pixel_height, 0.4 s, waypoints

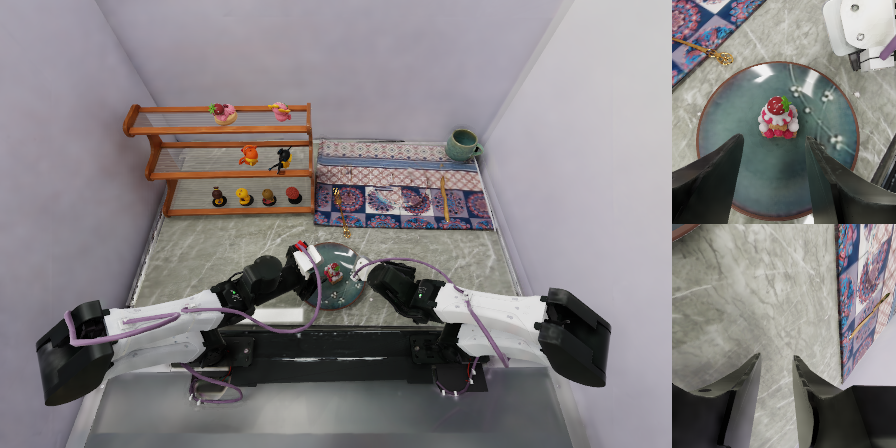R 192 797 330, -6 66 74, 26 -71 65, 29. L -31 732 302, 78 33 54, 56 4 -83, 54. Camera 859, 2 86 52, 100 -2 0

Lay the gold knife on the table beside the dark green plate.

R404254068492517517499 L318270123499500501501
